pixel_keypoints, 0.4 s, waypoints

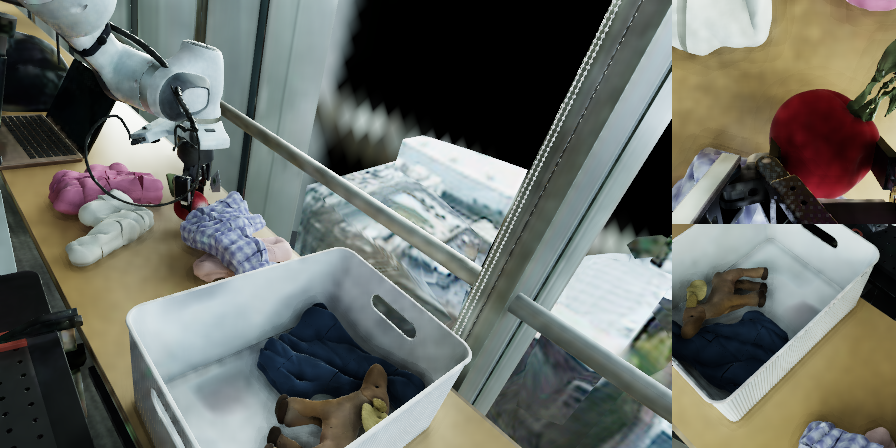R -326 -47 961, -22 83 51, 11 -50 86, 62. Camera 554, 22 -85 -48

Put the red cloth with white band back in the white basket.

R367303396357394414366385383
